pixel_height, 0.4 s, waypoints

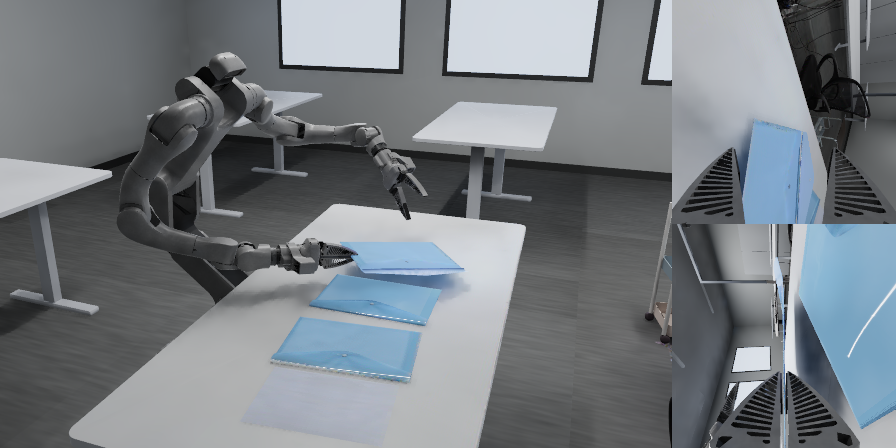R 53 760 1796, 95 10 28, -11 99 -1, 5. L 275 677 2034, 45 59 -67, 33 -81 -48, 118. Camera 838, 0 34 94, 100 0 0

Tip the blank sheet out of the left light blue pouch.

R362248078497495502495 L416206160500500500502
